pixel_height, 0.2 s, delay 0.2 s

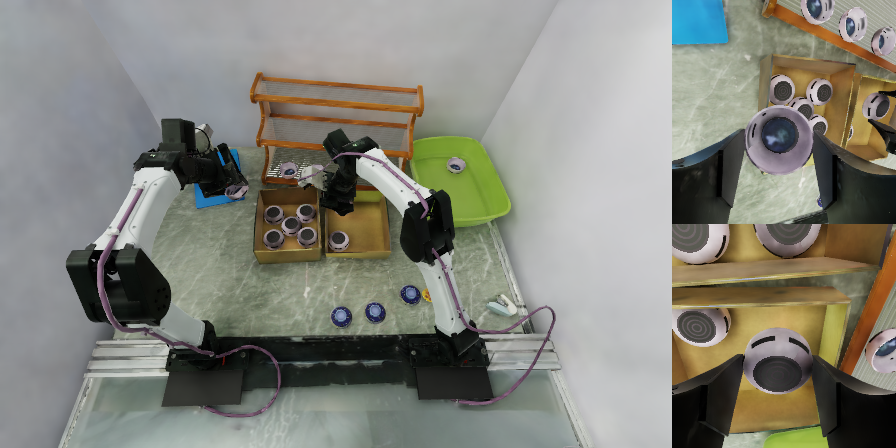R 31 758 547, -32 94 9, -2 -10 100, 64. L -261 647 522, 24 75 61, 90 -42 15, 64. Camera 854, 2 85 53, 100 -2 0

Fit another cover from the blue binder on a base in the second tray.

R337213035491500500486 L233185207500500500486
